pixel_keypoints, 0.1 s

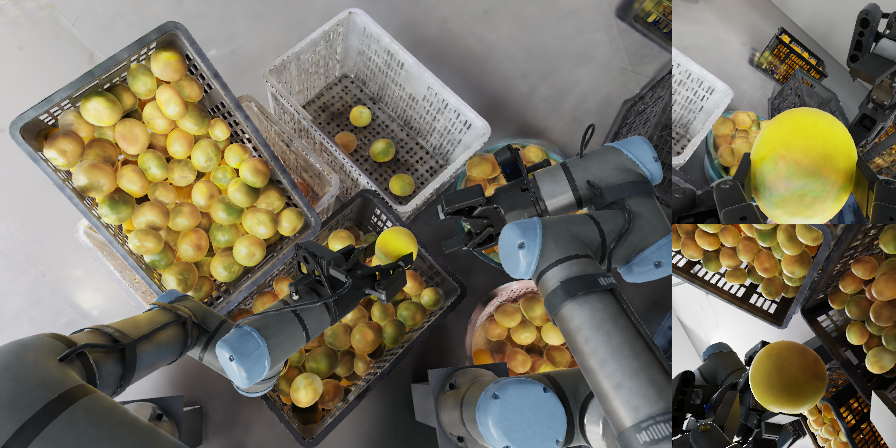R 158 19 773, -86 34 39, 51 48 71, 87. L 96 45 785, 74 -45 51, 66 29 -70, 62. Camera 1332, 6 -30 -95

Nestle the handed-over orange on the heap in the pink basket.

R664484483578499475603547483 L505596500566547519548535483
